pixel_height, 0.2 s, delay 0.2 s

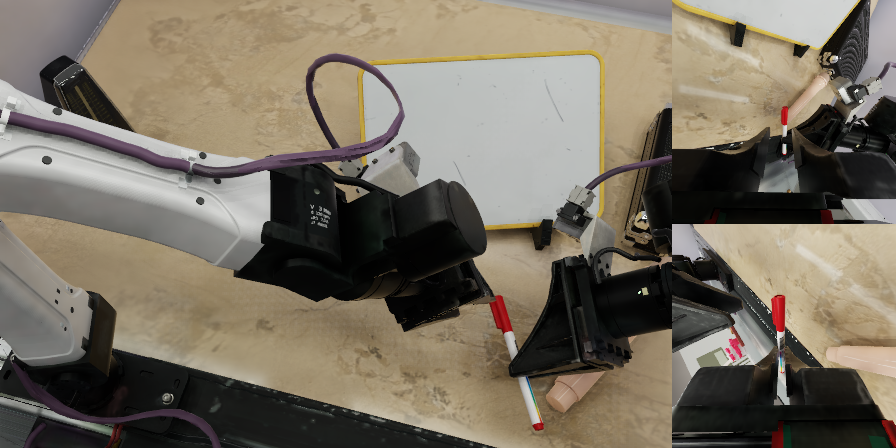R 195 605 206, -73 68 5, 68 73 11, 9. L 132 568 261, 56 73 38, 75 -65 13, 36. Camera 696, 1 86 52, 100 -1 0

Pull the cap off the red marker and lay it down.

R528362098500500502491 L478299124499500497499
